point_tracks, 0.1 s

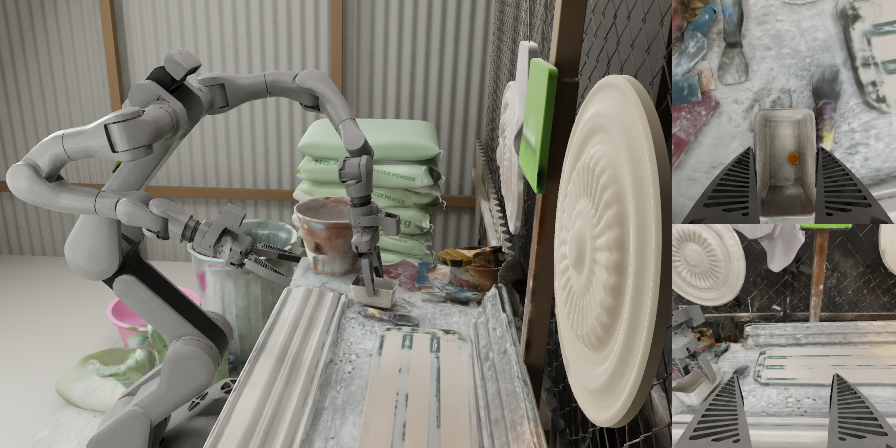R -105 108 1595, 93 37 2, -12 35 -93, 118. L 110 171 1870, 17 94 28, -33 32 -89, 81. Camera 865, 0 -94 -34
0: (245.0, 251.1, 1.594)
1: (297.0, 258.0, 1.660)
2: (286.5, 281.9, 1.531)
10: (368.9, 244.9, 1.836)
11: (370.3, 292.6, 1.825)
12: (380.3, 278.0, 1.915)

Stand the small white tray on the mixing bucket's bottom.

10: (369.3, 238.7, 1.831)
11: (372.8, 283.6, 1.837)
12: (378.8, 274.9, 1.892)
